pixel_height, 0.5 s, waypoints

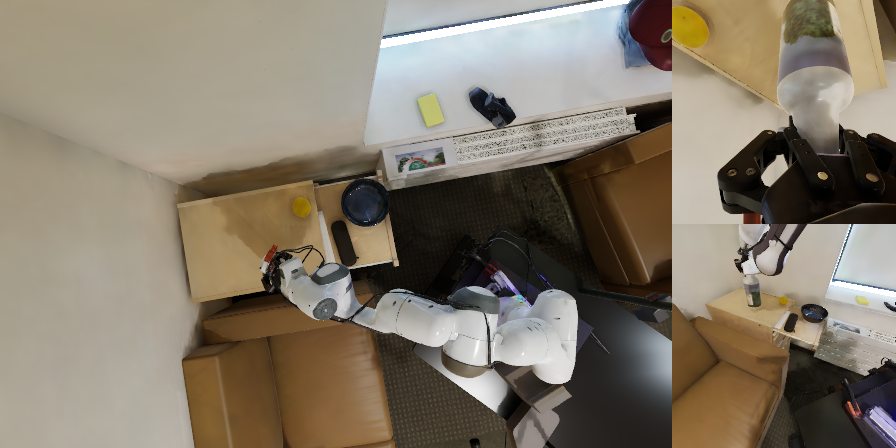R -251 1350 -48, -60 72 33, -48 0 -88, 44. Camera 1579, -2 100 6, 100 2 0

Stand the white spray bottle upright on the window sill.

R292243237500500500461
